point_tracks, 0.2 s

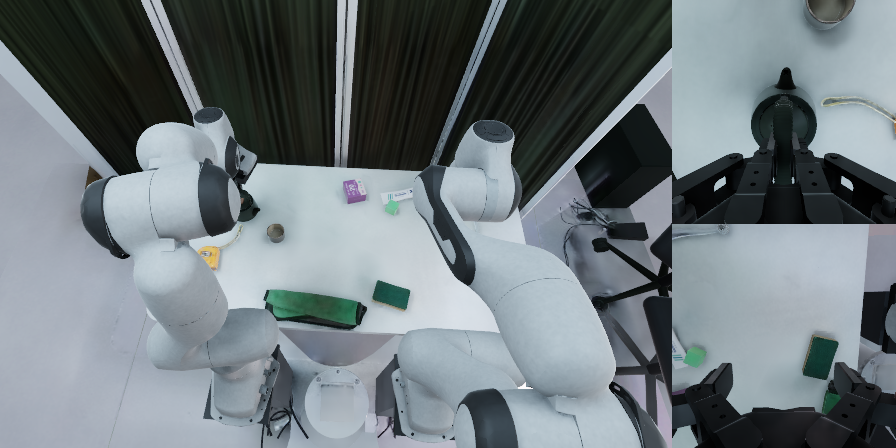R 274 -2 951, 0 49 87, -7 87 -49, 85. L -313 -108 1206, -1 48 88, -35 82 -45, 10. Camera 1141, 2 -48 -88
0: (459.2, 196.5, 0.847)
1: (444.0, 205.6, 0.977)
2: (447.1, 242.0, 0.925)
10: (228.5, 167.0, 1.101)
11: (235.2, 193.7, 1.200)
12: (239.6, 186.3, 1.213)

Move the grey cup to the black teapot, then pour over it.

10: (228.5, 167.6, 1.101)
11: (233.0, 198.2, 1.193)
12: (241.8, 183.4, 1.220)
